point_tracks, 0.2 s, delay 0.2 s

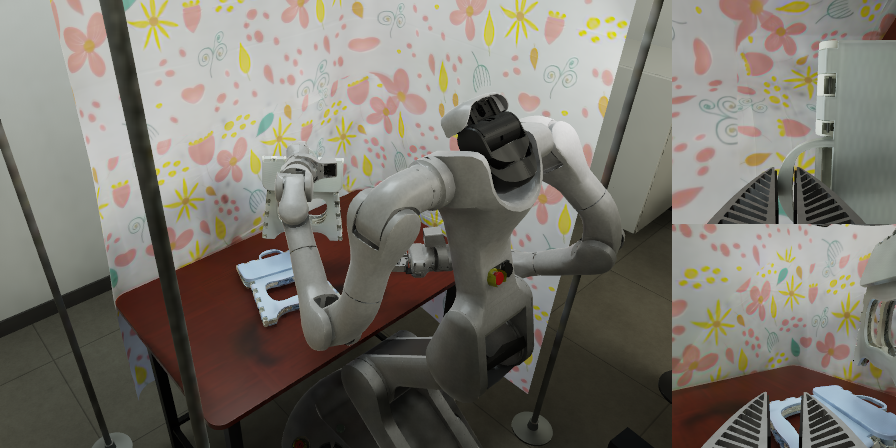R 90 100 1639, -100 3 0, -2 -57 82, 26. L -92 -208 1662, 0 -37 93, -1 93 37, 14. Camera 1175, 0 -83 -56
0: (412.1, 258.6, 1.639)
1: (369.2, 265.2, 1.620)
2: (368.2, 255.0, 1.658)
10: (300.9, 161.5, 1.551)
11: (303.4, 155.8, 1.669)
12: (303.2, 143.9, 1.656)

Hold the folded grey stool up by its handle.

10: (290.4, 162.8, 1.465)
11: (287.9, 155.6, 1.580)
12: (287.5, 148.2, 1.573)
